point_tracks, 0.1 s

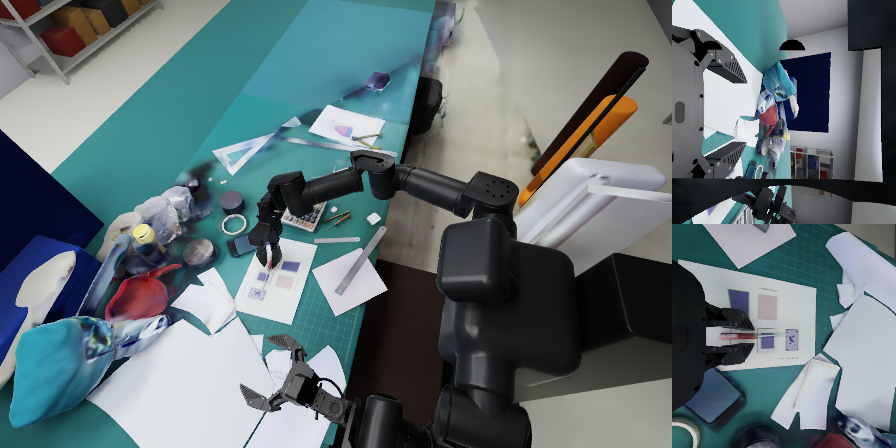R -234 137 1119, -9 80 59, -97 -20 12, 26. L -207 326 770, -88 -21 42, 42 -76 50, 108. Camera 1037, 1 -55 -84
0: (268.4, 236.2, 1.049)
1: (275.7, 264.3, 1.116)
2: (263.3, 261.4, 1.122)
10: (291.3, 379.5, 0.719)
11: (264.4, 334.4, 0.802)
12: (235.2, 385.8, 0.738)

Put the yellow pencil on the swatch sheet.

0: (271.3, 228.0, 1.032)
1: (278.4, 257.1, 1.100)
2: (265.6, 253.8, 1.107)
